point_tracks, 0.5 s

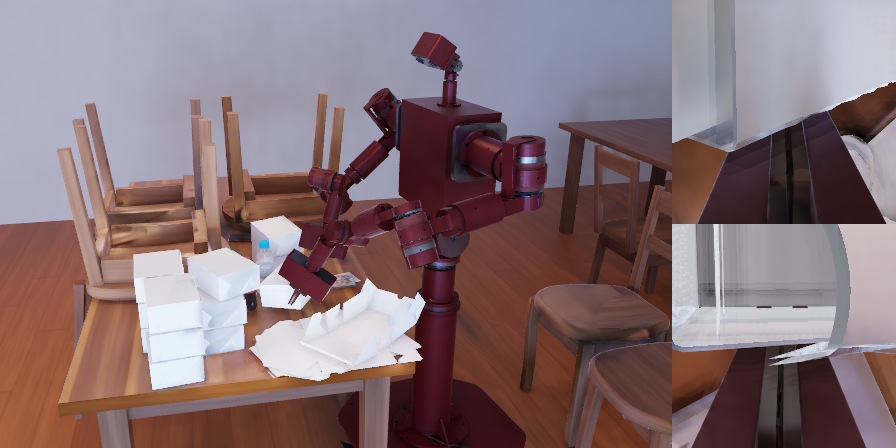R -60 150 2030, -25 96 14, -93 -28 24, 0. L -119 210 1865, -40 68 61, 82 56 -9, 0. Camera 903, 0 -94 -34
0: (326.1, 235.6, 2.014)
1: (319.3, 274.4, 2.028)
2: (313.2, 272.5, 2.033)
10: (309.6, 272.0, 1.792)
11: (296.1, 301.7, 1.864)
12: (290.2, 297.6, 1.866)

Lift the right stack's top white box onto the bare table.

0: (325.9, 237.0, 2.014)
1: (319.0, 275.8, 2.028)
2: (312.9, 273.8, 2.033)
10: (308.9, 273.6, 1.792)
11: (295.6, 303.2, 1.864)
12: (289.8, 299.0, 1.866)
